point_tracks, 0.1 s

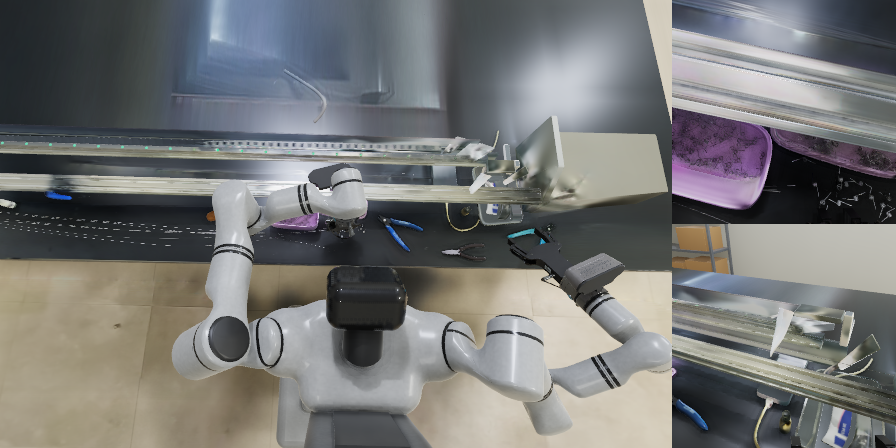R 461 34 891, -30 -60 74, 93 -36 9, 66. L 17 14 1004, -2 25 97, 98 -17 7, 16. Camera 1019, 2 -25 -97
0: (563.9, 272.6, 0.802)
1: (510.5, 244.6, 0.887)
2: (541.7, 231.7, 0.894)
10: (344.2, 217.4, 0.888)
11: (348.6, 227.8, 1.005)
12: (335.7, 230.1, 1.003)

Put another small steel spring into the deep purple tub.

10: (344.6, 218.0, 0.889)
11: (349.1, 228.3, 1.007)
12: (336.1, 230.6, 1.005)
